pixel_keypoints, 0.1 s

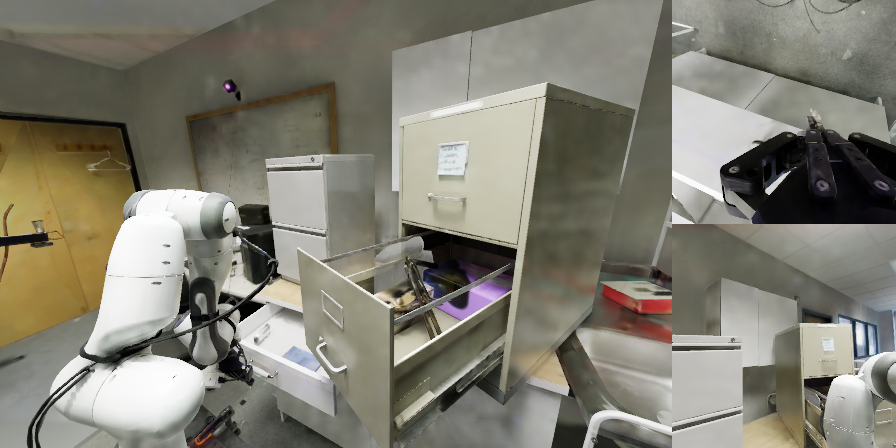R -301 561 867, 49 80 36, -83 29 47, 0. Camera 638, -5 -97 -24

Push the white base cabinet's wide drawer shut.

R395705508419732514417732509
